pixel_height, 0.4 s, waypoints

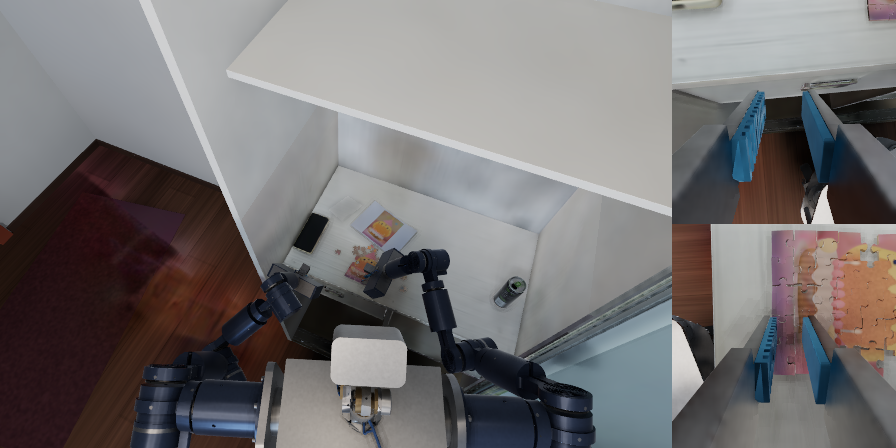R 95 1300 552, -41 89 20, 46 1 89, 16. L -104 1258 535, 24 88 41, 87 -1 -49, 22. Camera 1326, -1 86 51, 100 1 0

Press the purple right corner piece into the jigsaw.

R365283024494500503499 L308279068500500500499
